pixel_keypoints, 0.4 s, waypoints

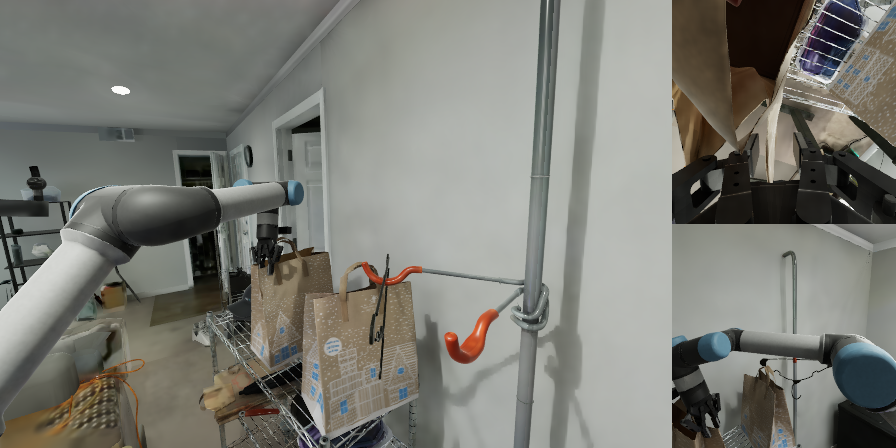R -242 159 975, 0 99 -15, 86 -8 -50, 32. Camera 525, -3 -99 -15

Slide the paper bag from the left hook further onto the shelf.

R431509497423560500436559494
